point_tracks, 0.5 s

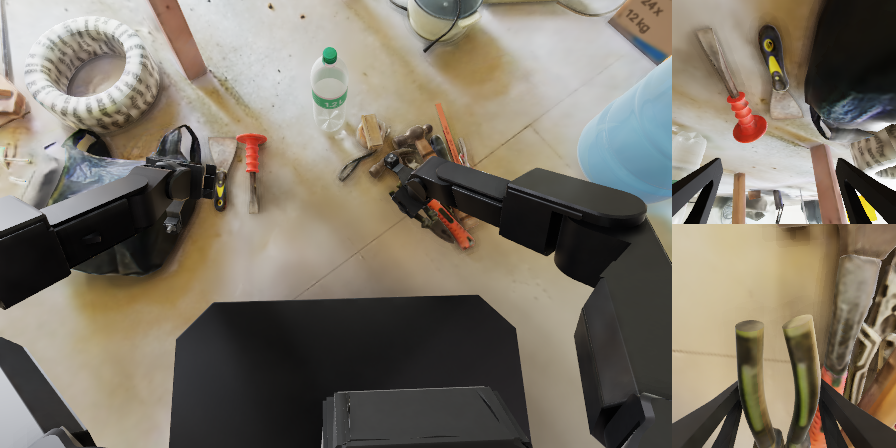R 183 -54 932, -4 24 97, 73 -65 19, 56. L -302 -105 813, 3 -23 97, -99 -14 0, 87. Camera 951, 3 -24 -97
0: (424.0, 184.7, 0.816)
1: (400.1, 211.8, 0.925)
2: (421.9, 191.8, 0.939)
10: (167.4, 181.5, 0.697)
11: (168.6, 171.2, 0.813)
12: (218.4, 178.3, 0.813)

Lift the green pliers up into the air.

0: (421.5, 184.9, 0.816)
1: (403.7, 206.0, 0.929)
2: (414.3, 197.2, 0.935)
10: (174.7, 183.8, 0.699)
11: (174.5, 173.2, 0.816)
12: (224.8, 180.3, 0.815)
